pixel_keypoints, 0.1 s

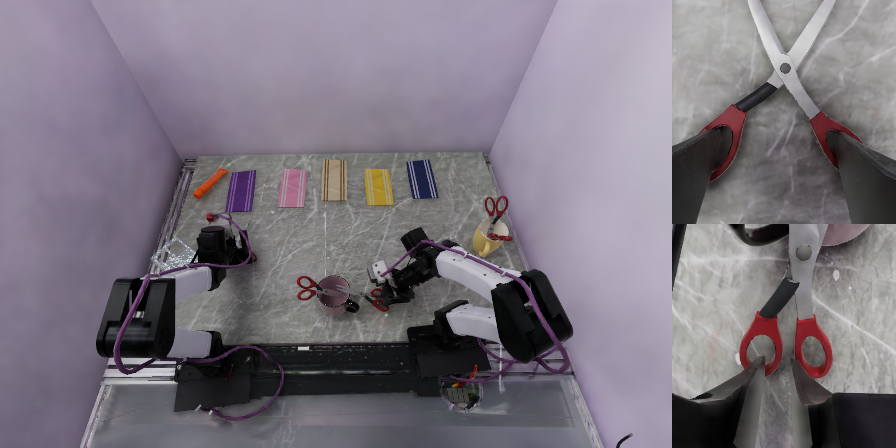R 134 210 925, -70 55 45, -24 -78 58, 21. L -319 92 1026, -10 -25 96, 99 -15 6, 88. Camera 923, -2 -55 -84

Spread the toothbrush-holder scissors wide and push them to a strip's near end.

R583580500550622499546598504 L389562508417536507379544508
